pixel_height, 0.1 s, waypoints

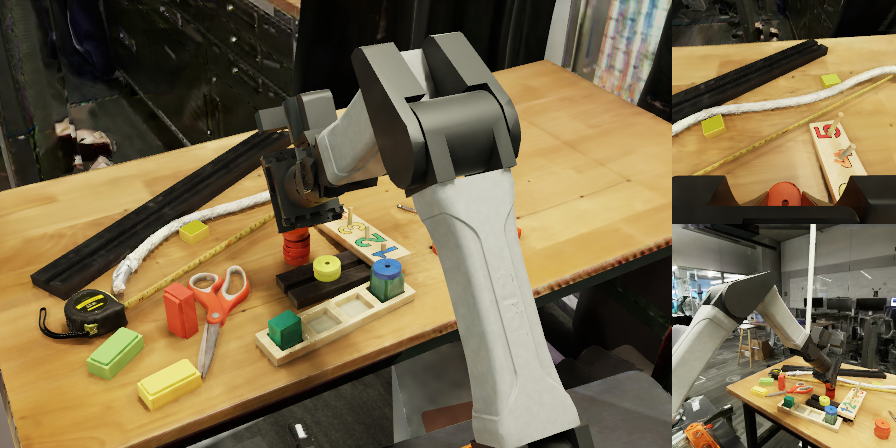R -55 610 887, -30 61 73, 93 0 38, 33. Camera 669, 0 57 83, 100 0 0

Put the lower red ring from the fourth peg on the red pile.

R296211079500501500516
